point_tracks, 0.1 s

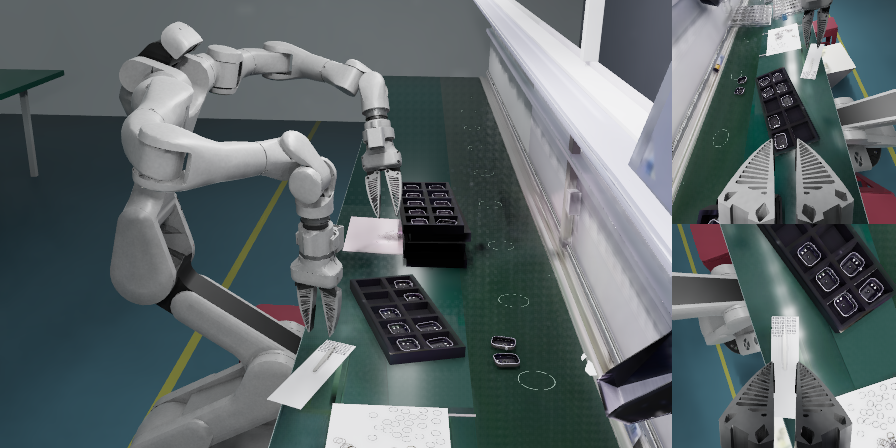R -32 214 1669, 3 90 44, 91 15 -38, 39. L 131 -32 2033, 10 98 -19, -98 13 17, 38. Camera 870, 0 -94 -34
0: (318.4, 276.4, 1.617)
1: (308.2, 323.4, 1.680)
2: (333.5, 329.1, 1.658)
10: (382.0, 166.2, 2.056)
11: (375.9, 212.9, 2.038)
12: (398.3, 209.8, 2.028)

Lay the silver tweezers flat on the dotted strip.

0: (319.2, 265.2, 1.590)
1: (309.3, 313.5, 1.653)
2: (335.6, 318.9, 1.630)
10: (381.9, 166.2, 2.057)
11: (375.7, 213.0, 2.038)
12: (398.7, 209.8, 2.028)
